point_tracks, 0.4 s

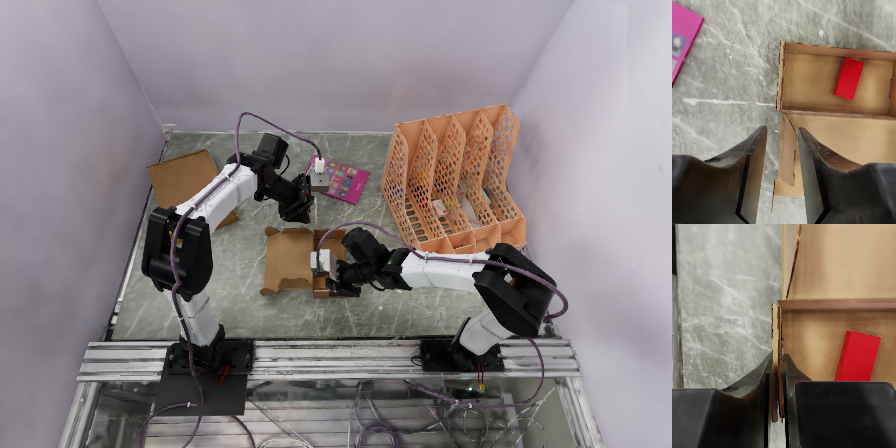R -12 174 948, -75 37 55, -3 -85 53, 8. L -74 -25 952, 70 35 63, 8 84 -54, 29. Camera 943, 4 -52 -85
0: (368.7, 277.8, 0.882)
1: (331.7, 296.3, 0.940)
2: (331.4, 286.2, 0.955)
10: (270.2, 196.2, 0.877)
11: (307.9, 222.3, 0.939)
12: (307.2, 206.7, 0.966)

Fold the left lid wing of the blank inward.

0: (368.7, 277.8, 0.882)
1: (331.6, 294.9, 0.942)
2: (331.4, 287.6, 0.953)
10: (263.6, 200.2, 0.884)
11: (301.4, 226.7, 0.944)
12: (301.7, 210.7, 0.971)
